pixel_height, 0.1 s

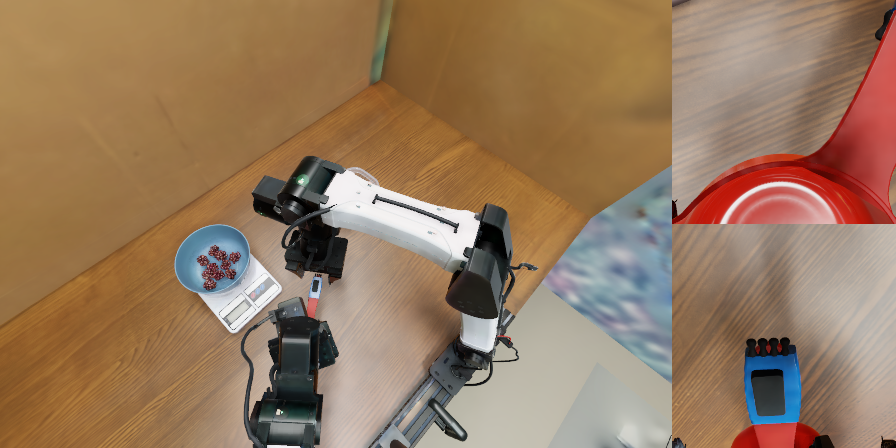R -30 590 200, -2 97 -23, 98 -3 -19, 52. L -52 657 100, -2 81 58, 94 -19 29, 63. Camera 766, 1 88 47, 100 -1 0

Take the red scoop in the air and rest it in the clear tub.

R316280154500500501499 L306332109500500500495
